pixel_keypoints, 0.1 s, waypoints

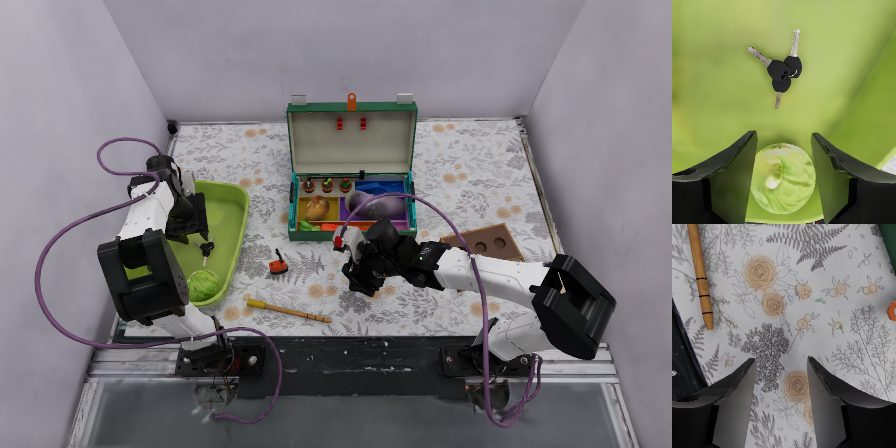R 44 127 950, -67 18 72, 36 -77 52, 40. L -351 31 1011, -2 28 96, 98 -19 7, 45. Camera 972, -3 -51 -86

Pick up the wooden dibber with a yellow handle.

R534591502492611503499582498 L343497500374514500345522500
